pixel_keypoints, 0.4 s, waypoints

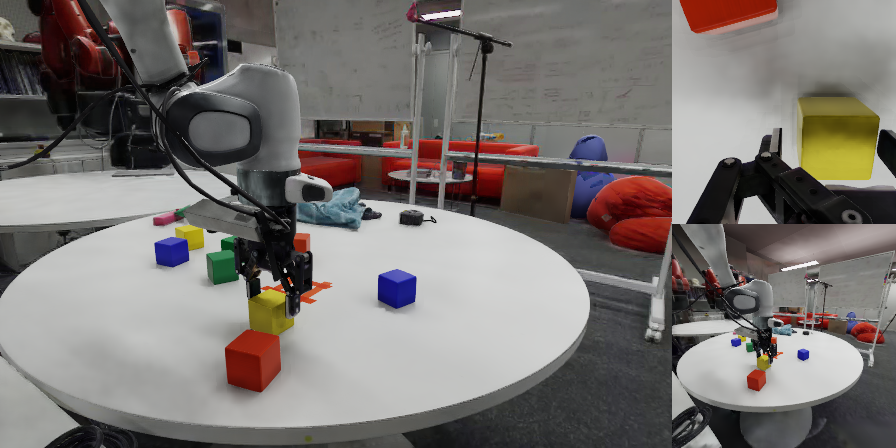R -96 127 632, -2 96 26, -81 -17 56, 72. Camera 322, 0 -96 -26

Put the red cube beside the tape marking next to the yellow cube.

R426457399456594405405574403
